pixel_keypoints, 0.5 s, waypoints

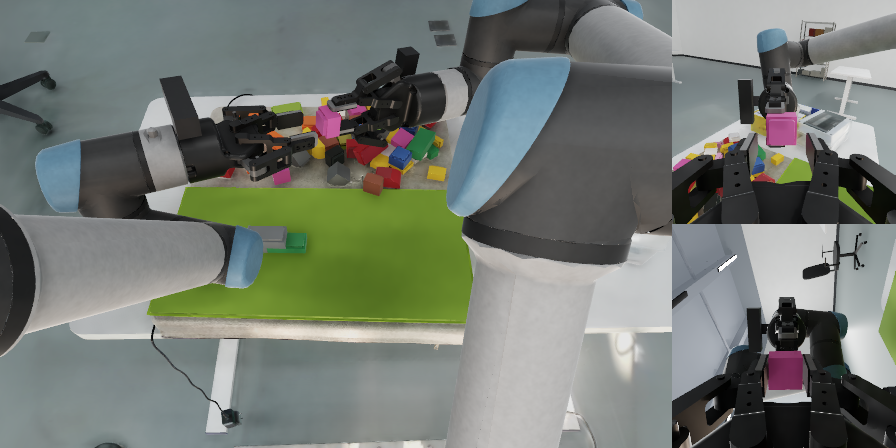R 6 -152 606, -91 27 -33, -7 68 73, 29. L -52 -127 581, 91 -26 33, 42 69 -60, 44. Camera 625, -3 -57 -82

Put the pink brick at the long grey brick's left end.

R576317499505328517504347482 L379383502476377499458335503
